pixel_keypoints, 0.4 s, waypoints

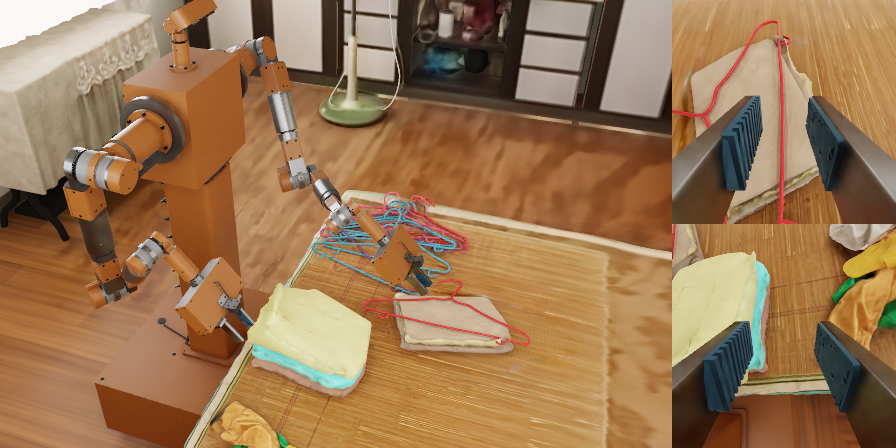R -219 246 1638, 58 72 38, -39 65 -65, 41. L 235 166 1866, 66 73 17, -37 51 -77, 28. Camera 1350, 0 -83 -56

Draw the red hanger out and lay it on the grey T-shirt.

R374604500414641501400673499 L557539498582597497588579500
